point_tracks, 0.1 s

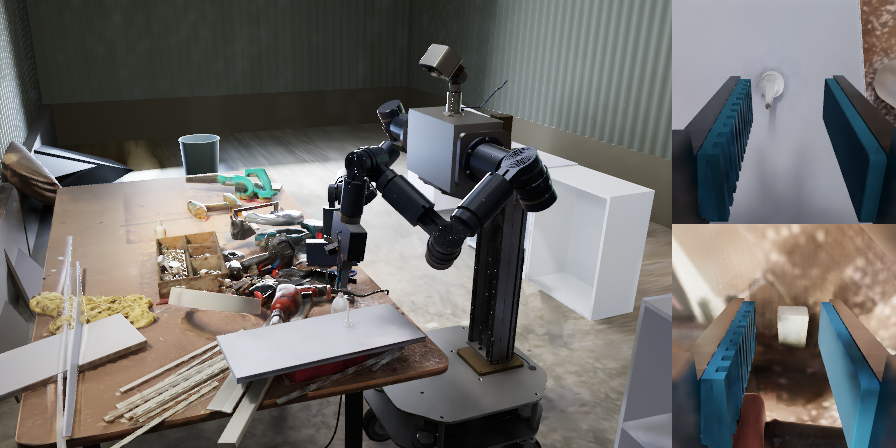R -11 207 1942, 0 98 18, 100 0 1, 23. L 16 143 1569, -12 94 32, -24 -34 91, 27. Camera 881, 0 -94 -34
0: (332.4, 252.9, 1.921)
1: (325.6, 290.3, 1.942)
2: (339.4, 290.2, 1.943)
10: (348.1, 236.0, 1.531)
11: (340.1, 276.5, 1.590)
12: (344.7, 284.2, 1.548)

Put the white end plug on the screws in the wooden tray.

0: (332.8, 253.5, 1.921)
1: (326.1, 290.9, 1.942)
2: (339.6, 290.9, 1.943)
10: (348.2, 236.1, 1.531)
11: (340.2, 276.7, 1.590)
12: (344.7, 284.2, 1.549)
